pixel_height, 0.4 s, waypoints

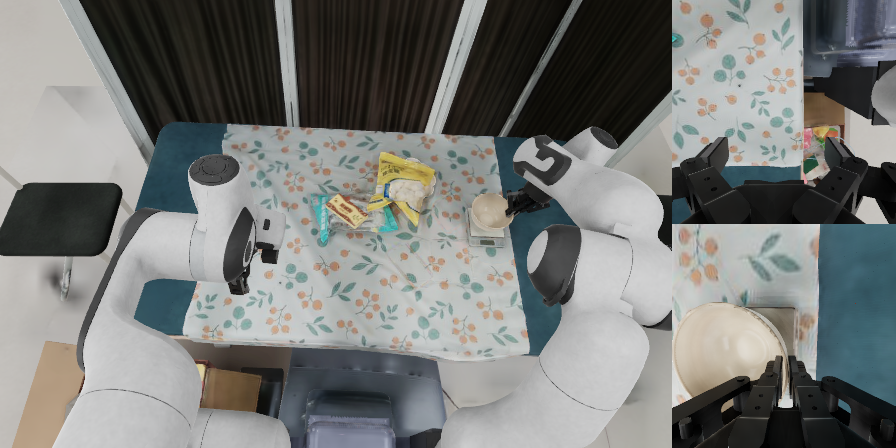R 509 1028 622, -24 97 1, 97 24 -5, 6. L -169 819 353, -2 100 -4, -9 -4 -100, 85. Camera 1113, 1 87 49, 100 -1 0

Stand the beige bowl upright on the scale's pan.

R511212083500500500494
